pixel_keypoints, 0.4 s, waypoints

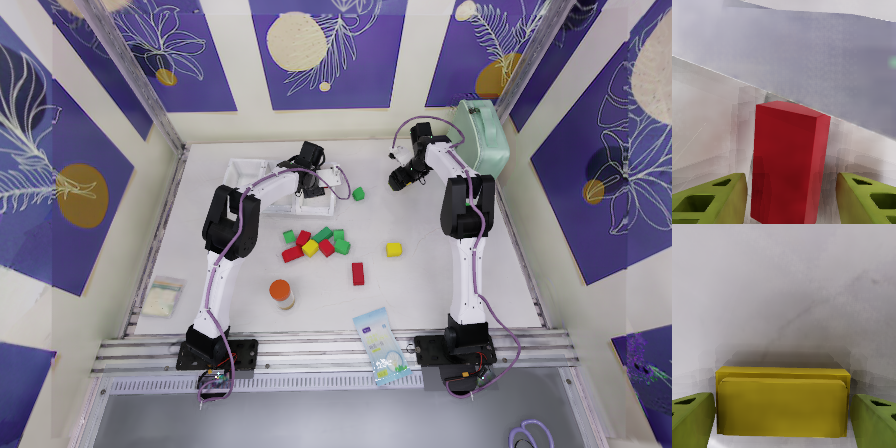R 230 -149 1048, -18 24 95, 82 -49 28, 62. L -64 -139 1034, 18 -5 98, 20 98 1, 40. Camera 853, -1 -51 -86

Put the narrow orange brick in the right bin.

R581415504558444504574431502 L471419456482436461479415461
